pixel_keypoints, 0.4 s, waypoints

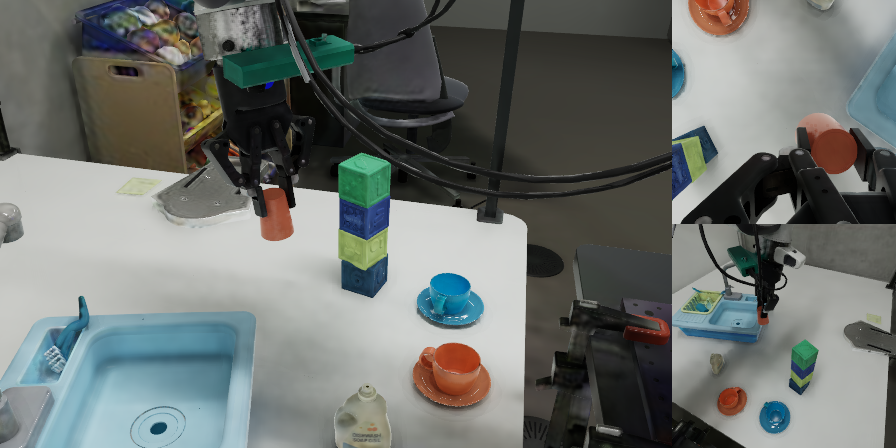R -73 -26 728, 16 93 32, -81 31 -50, 35. Camera 569, 0 -87 -50

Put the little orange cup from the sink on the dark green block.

R494224605515363585503368609
